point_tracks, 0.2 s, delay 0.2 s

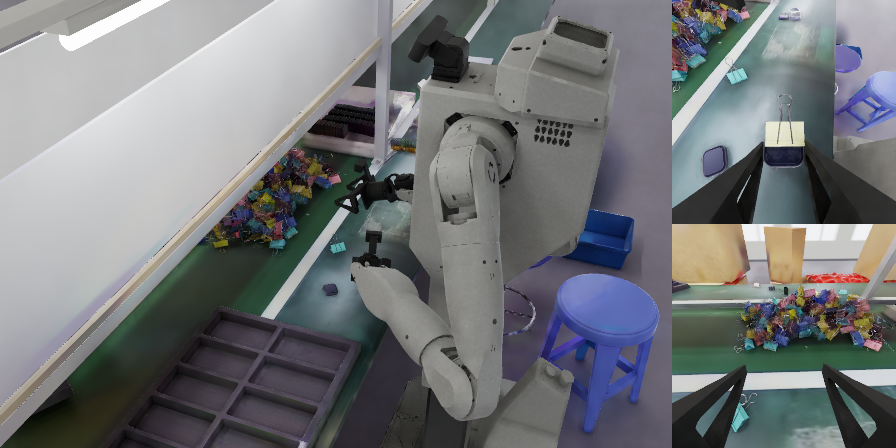R 25 -88 2192, -86 8 51, 40 -51 76, 89. L 100 128 1984, 10 8 99, 99 7 -11, 45. Camera 1304, 0 -83 -56
0: (379.7, 190.9, 2.131)
1: (337.2, 203.8, 2.150)
2: (351.3, 186.3, 2.233)
10: (370.3, 270.2, 1.865)
11: (384.6, 271.8, 1.980)
12: (360.9, 269.9, 1.987)

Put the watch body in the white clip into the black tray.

0: (379.7, 191.0, 2.131)
1: (337.2, 203.7, 2.150)
2: (351.3, 186.3, 2.233)
10: (366.4, 282.0, 1.818)
11: (367.8, 282.8, 1.938)
12: (360.3, 283.0, 1.937)
